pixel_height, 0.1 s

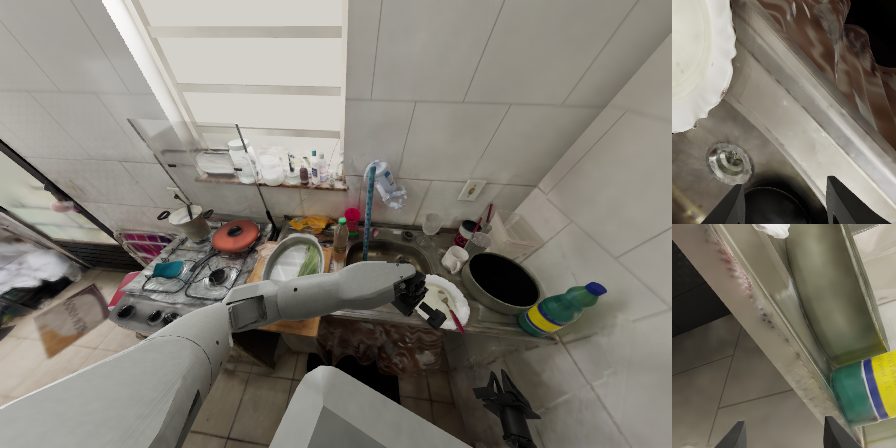R 509 744 87, 34 21 92, 47 -88 2, 32. L 232 609 252, 28 96 10, -74 27 -61, 35. Base. Head 25 46. Camera 792, 0 70 71, 100 0 0

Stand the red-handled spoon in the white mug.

R501373056501500499499 L423308176505515506501
